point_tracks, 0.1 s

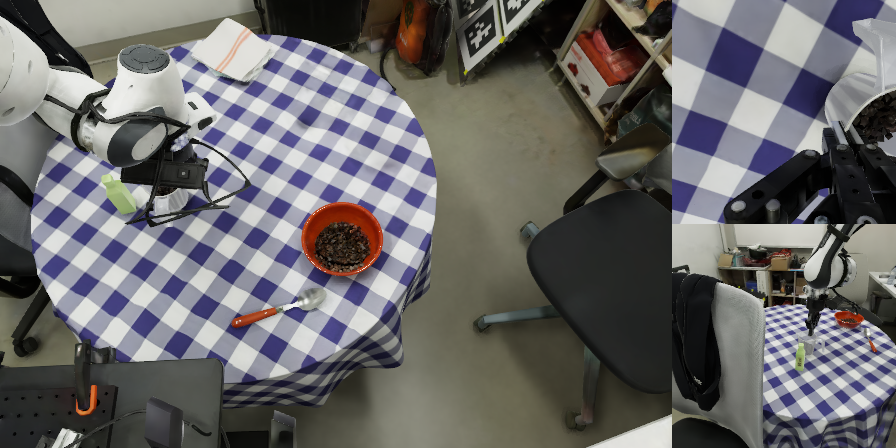R -317 -86 994, -13 45 88, -99 -10 -9, 3. Camera 931, 0 -46 -89
0: (171.9, 148.1, 0.888)
1: (187.8, 183.0, 0.995)
2: (176.2, 181.8, 0.993)

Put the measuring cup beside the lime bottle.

0: (175.3, 152.2, 0.897)
1: (191.2, 186.1, 1.004)
2: (181.5, 185.0, 1.003)
